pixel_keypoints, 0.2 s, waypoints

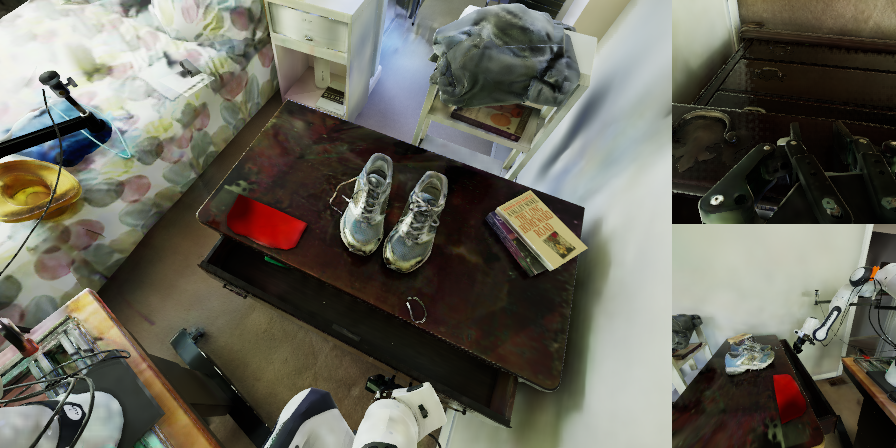R 151 368 717, 29 15 94, -90 -29 33, 36. Camera 709, 1 -46 -89

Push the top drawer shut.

R570730545590705534565687538
